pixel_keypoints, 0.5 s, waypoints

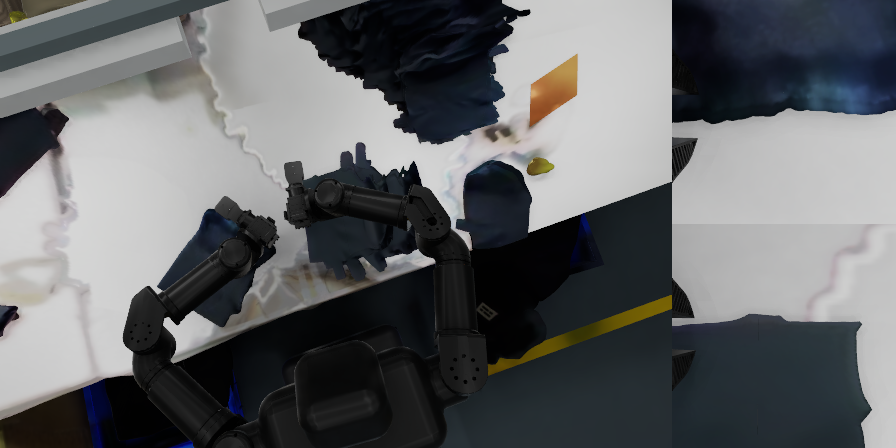R -89 -12 1430, 0 18 98, 99 -17 3, 22. L -210 44 1412, -7 15 99, 60 -79 16, 30. Camera 1432, 0 -18 -98

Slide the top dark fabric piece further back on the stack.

R466482498461496498478491498 L424513493433509494421534493
